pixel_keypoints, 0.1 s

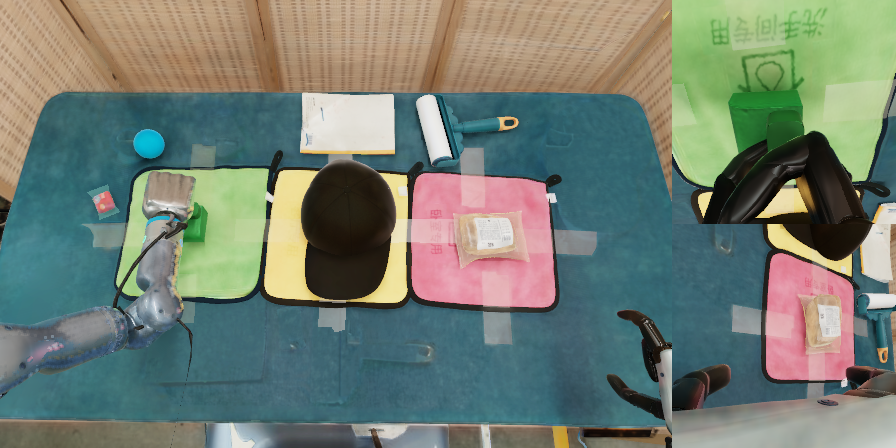R 386 171 605, -44 -18 88, 2 -98 -19, 84, tips -17 83 130, -25 152 137, -35 86 99, -47 84 79, -64 80 73. L -291 -23 858, 19 34 92, 4 -94 34, 11, tips 23 98 102, 49 116 126, 46 83 83, 57 81 65, 70 83 52. Camera 851, -1 -38 -93

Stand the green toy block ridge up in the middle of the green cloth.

R875756500777744501788630499t500500500i500500500 L313446501350477499348492503t500500500
